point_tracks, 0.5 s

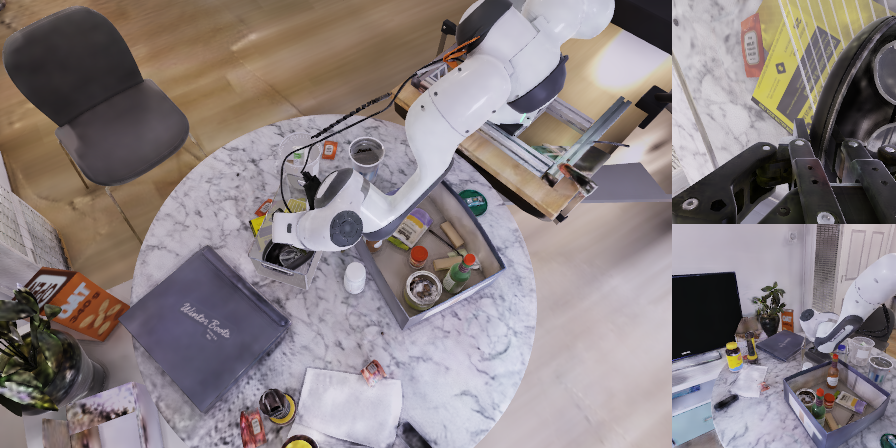R -142 22 1117, -47 4 88, 58 77 28, 17. Camera 1073, 0 -46 -89
0: (299.3, 231.5, 1.012)
1: (276.4, 227.0, 1.112)
2: (285.2, 237.9, 1.123)

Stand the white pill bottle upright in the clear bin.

0: (302.7, 228.6, 0.982)
1: (277.7, 222.4, 1.082)
2: (289.8, 237.6, 1.095)
